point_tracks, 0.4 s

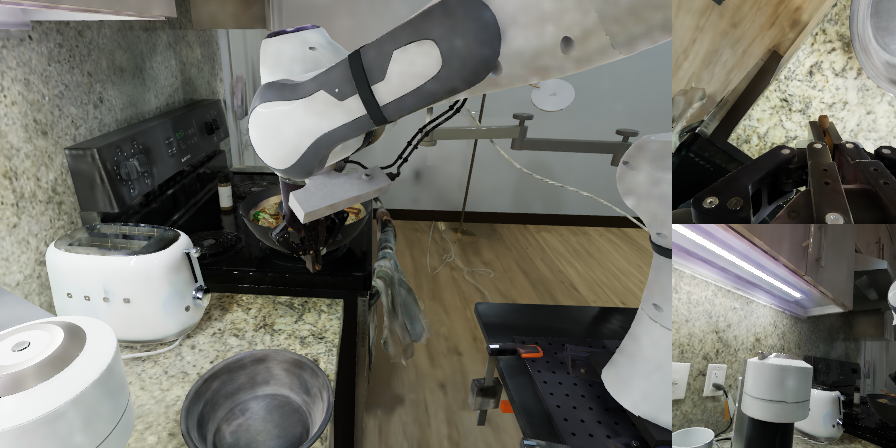R -36 62 670, 4 84 54, -85 32 -43, 7. Camera 491, 0 -91 -41
0: (307.9, 197.6, 0.605)
1: (320.9, 259.3, 0.676)
2: (306.7, 265.2, 0.664)

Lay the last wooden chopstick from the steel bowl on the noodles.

0: (306.8, 174.2, 0.667)
1: (316.7, 232.1, 0.740)
2: (307.7, 236.5, 0.730)
